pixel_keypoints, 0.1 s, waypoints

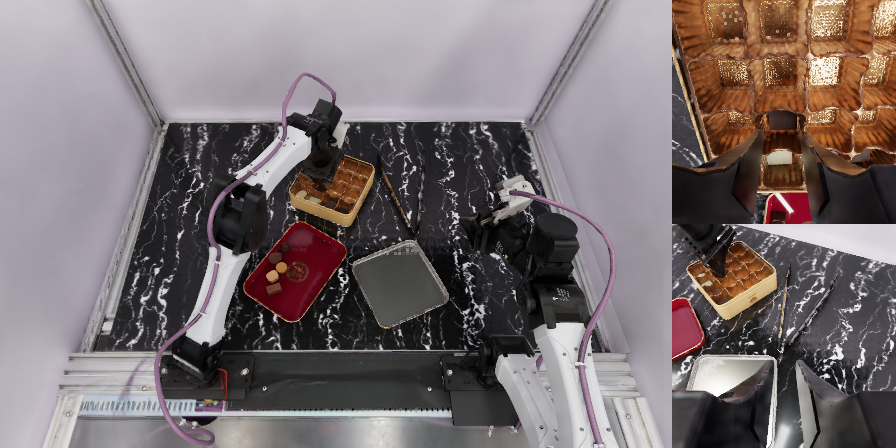R 264 -12 815, -41 -62 67, 91 -36 22, 22. L -37 -116 1089, 16 19 97, 91 36 -22, 33. Camera 938, 0 -52 -86

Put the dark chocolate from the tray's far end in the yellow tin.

R674552500622498499642484501 L475405481493433484477425482
